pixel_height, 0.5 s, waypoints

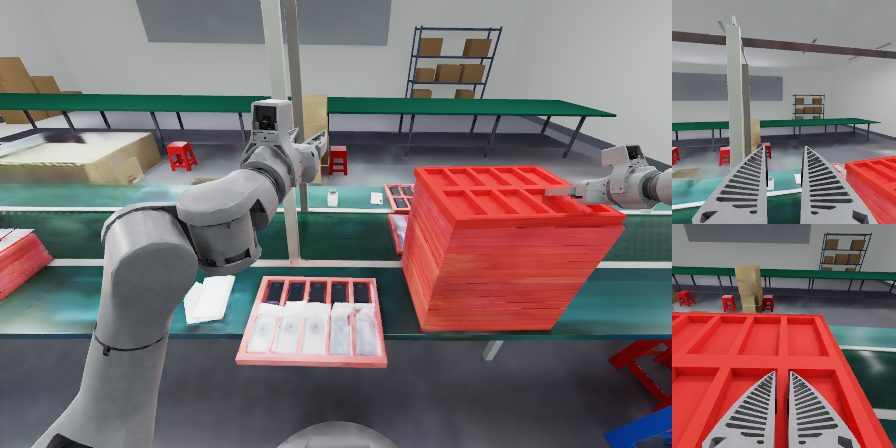R 633 353 703, -6 50 87, 100 -1 7, 15. L -52 160 562, 19 0 98, 98 0 -19, 47. Base. Camera 806, 1 56 83, 100 -1 0

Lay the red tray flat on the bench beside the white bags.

R553187473499500500485 L309136645500500500501 B499500500
